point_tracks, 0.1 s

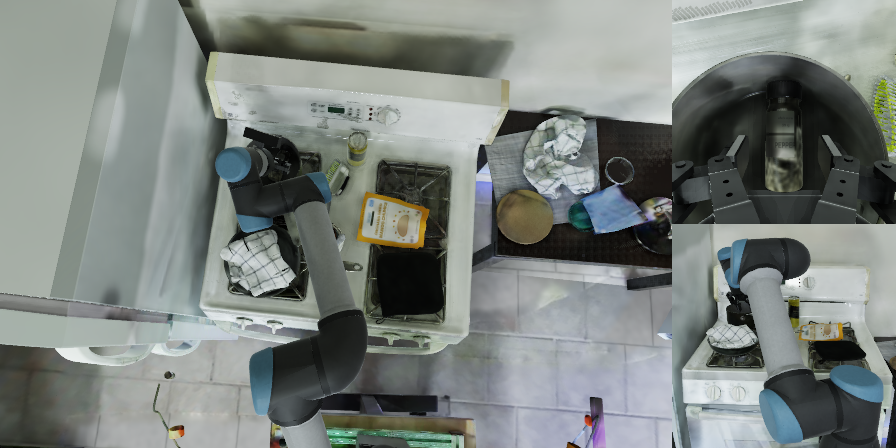R -170 -172 1382, 20 -14 97, 93 33 -15, 53. Camera 1597, 0 -21 -98
0: (258.8, 162.5, 1.265)
1: (262.1, 157.5, 1.387)
2: (286.3, 165.6, 1.376)

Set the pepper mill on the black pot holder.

0: (261.8, 163.0, 1.287)
1: (264.6, 158.1, 1.409)
2: (288.6, 166.0, 1.398)
